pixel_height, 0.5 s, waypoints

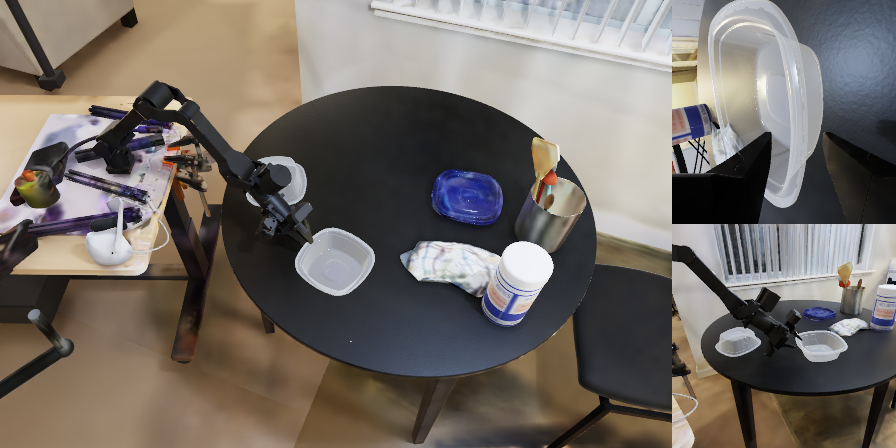R -78 1017 739, 64 62 -46, -49 79 37, 33. Camera 1077, 0 79 62, 100 0 0

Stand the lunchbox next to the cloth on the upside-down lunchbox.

R309244053500500501467
